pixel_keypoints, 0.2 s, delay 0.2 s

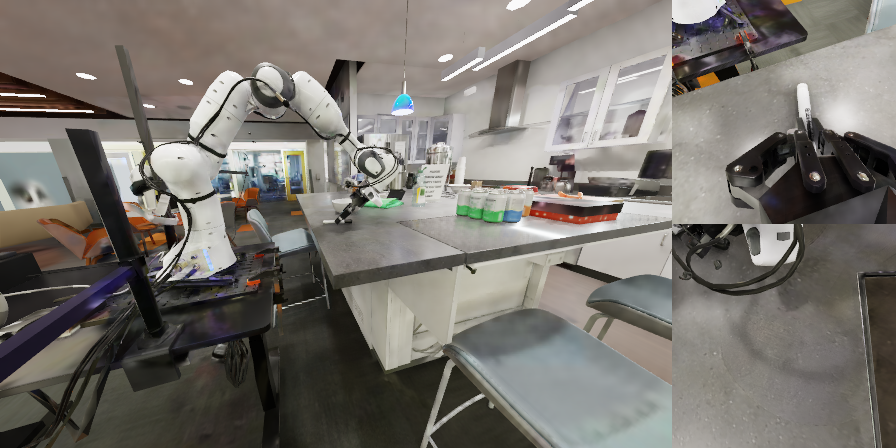R 9 -16 858, -67 68 30, 15 -27 95, 15. Camera 229, -4 -96 -27

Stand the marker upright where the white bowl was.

R518446480503481488505480472
